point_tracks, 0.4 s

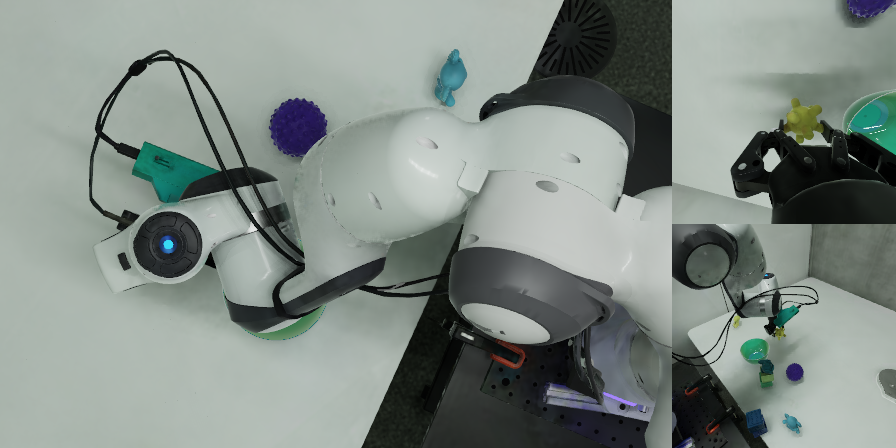R -225 19 1258, -16 -1 99, 91 38 15, 66. Camera 1363, 0 -4 -100
0: (171.7, 240.2, 1.140)
1: (143.8, 226.2, 1.252)
2: (202.2, 249.9, 1.265)

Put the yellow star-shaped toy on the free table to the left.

0: (151.2, 293.2, 1.138)
1: (141.2, 281.0, 1.254)
2: (172.7, 292.3, 1.260)
